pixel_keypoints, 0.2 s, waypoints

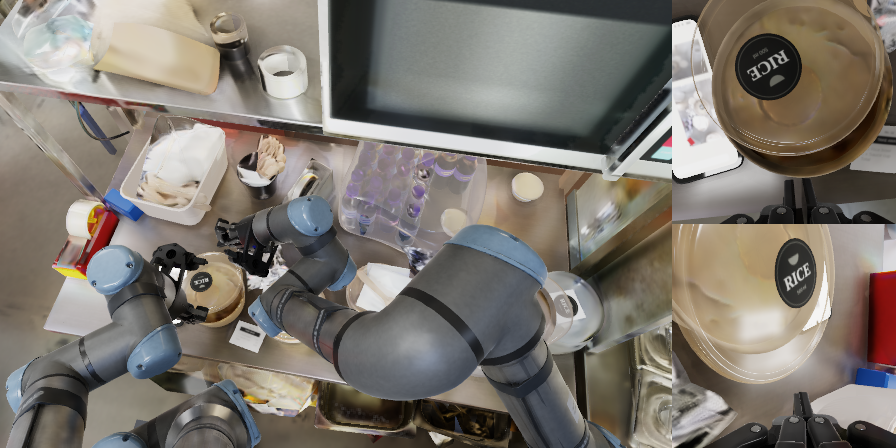R -257 42 1050, -71 19 68, -68 -46 -57, 0. L -302 195 963, 9 42 90, 97 16 -17, 8. Camera 1040, 0 -45 -89

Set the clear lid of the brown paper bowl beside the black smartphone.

R419516516391532512386528516 L334617515362641514352638513
